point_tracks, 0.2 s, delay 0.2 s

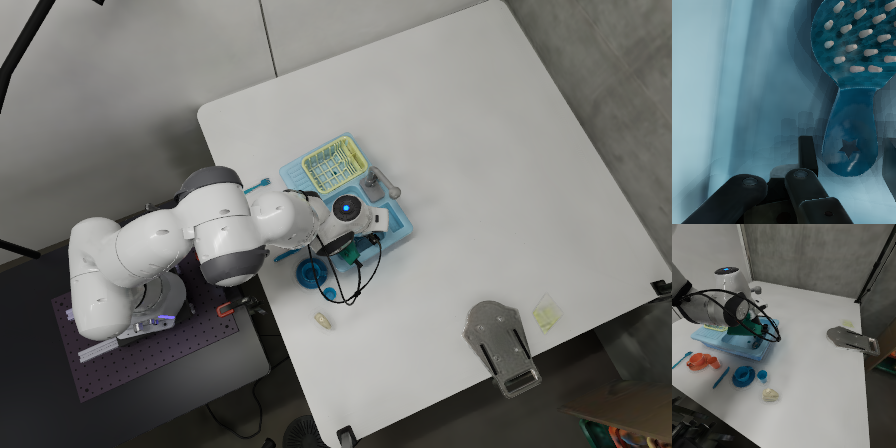R 90 22 1440, 18 18 97, -67 -70 26, 39. Camera 1449, 0 -27 -96
0: (359.6, 224.0, 1.324)
1: (371.2, 237.5, 1.432)
2: (358.4, 224.4, 1.447)

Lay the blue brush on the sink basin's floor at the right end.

0: (358.2, 224.4, 1.322)
1: (369.4, 237.9, 1.431)
2: (356.8, 224.9, 1.445)
